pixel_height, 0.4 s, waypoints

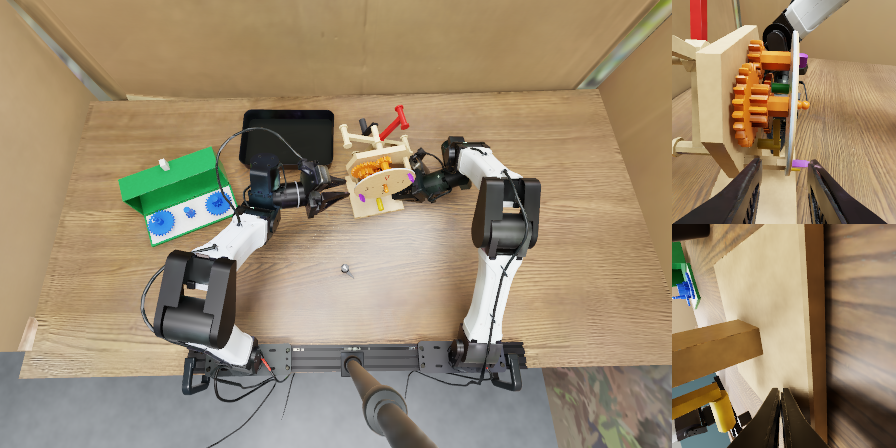R 155 870 383, -82 57 -9, 57 82 2, 0. L 6 718 335, 96 19 22, 23 -3 -97, 29. Camera 893, -1 94 33, 100 1 0

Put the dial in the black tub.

R399202000497497489500 L343191167501502502501
